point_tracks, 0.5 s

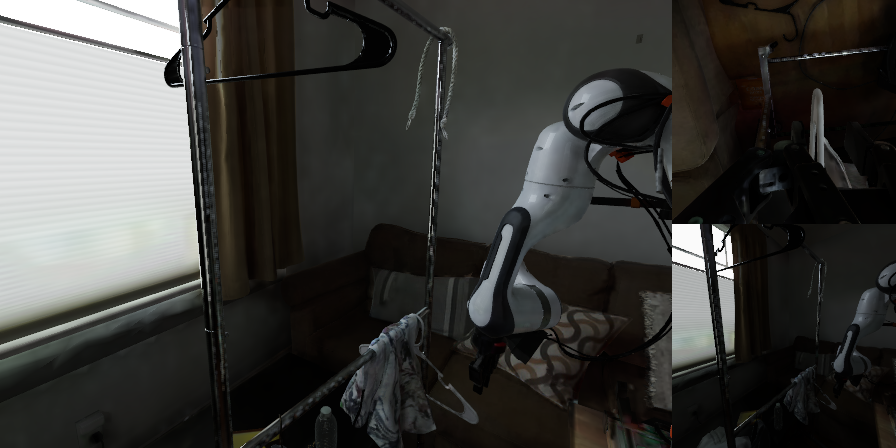R 370 410 829, -4 97 24, -73 14 -67, 32. Camera 861, 0 -98 -19
0: (488.6, 343.7, 0.799)
1: (485.6, 380.5, 0.846)
2: (476.8, 390.0, 0.811)

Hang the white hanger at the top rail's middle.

0: (484.0, 354.5, 0.806)
1: (479.5, 389.7, 0.855)
2: (470.6, 399.5, 0.820)
